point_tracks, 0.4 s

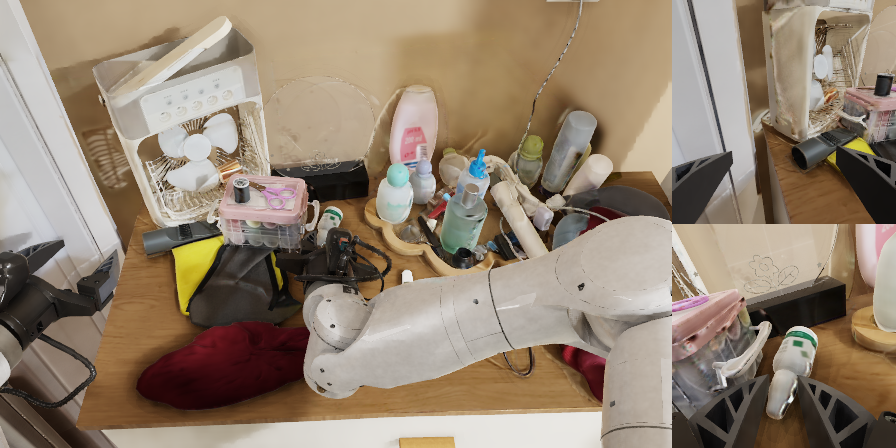R -22 28 823, -10 -49 87, 97 15 20, 22. L -340 39 698, 22 -53 82, 97 18 -14, 90. Camera 661, 1 -65 -76
0: (328.7, 286.0, 0.719)
1: (309.2, 239.5, 0.819)
2: (334.7, 243.3, 0.827)
10: (21.5, 312.7, 0.600)
11: (121.9, 260.8, 0.691)
12: (48.5, 245.3, 0.706)

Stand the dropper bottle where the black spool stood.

0: (329.7, 294.8, 0.698)
1: (316.1, 246.8, 0.799)
2: (328.6, 248.6, 0.803)
